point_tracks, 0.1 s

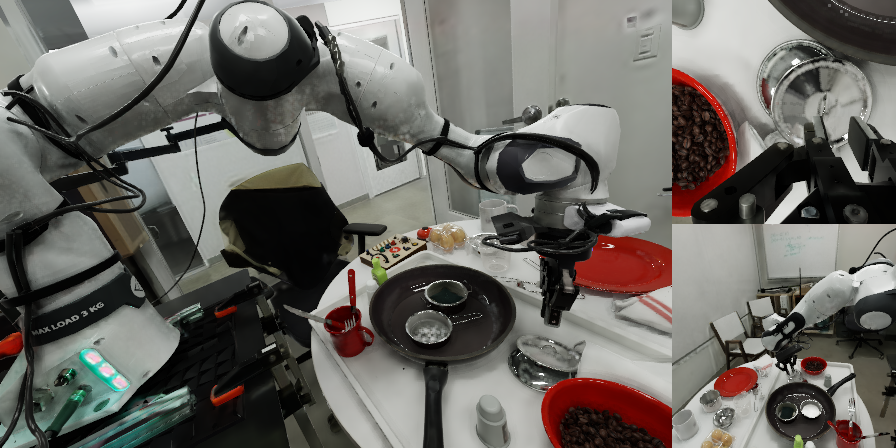R 380 162 482, 4 97 23, 43 -23 87, 24. Camera 506, -26 -90 -35
0: (561.5, 251.5, 0.454)
1: (554.2, 322.5, 0.463)
2: (547.8, 309.7, 0.501)

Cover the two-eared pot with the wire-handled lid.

0: (564.5, 254.1, 0.450)
1: (556.6, 325.9, 0.458)
2: (550.3, 312.8, 0.496)
